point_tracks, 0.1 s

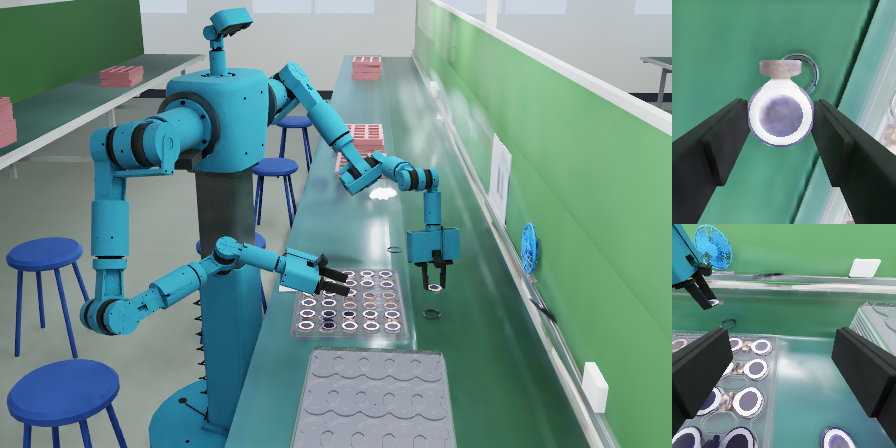R 17 148 1735, 94 31 15, 4 34 -94, 68. L 276 169 1978, 4 99 15, -98 7 -21, 42. Camera 900, 0 -94 -34
0: (296.7, 269.7, 1.718)
1: (342.1, 276.7, 1.777)
2: (343.6, 291.9, 1.694)
10: (433.3, 242.1, 1.961)
11: (423.9, 285.2, 1.972)
12: (444.7, 283.2, 1.984)

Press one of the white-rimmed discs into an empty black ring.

0: (296.2, 271.3, 1.717)
1: (341.6, 278.4, 1.776)
2: (343.2, 293.5, 1.694)
10: (433.3, 242.1, 1.961)
11: (424.5, 285.1, 1.972)
12: (444.1, 283.2, 1.984)
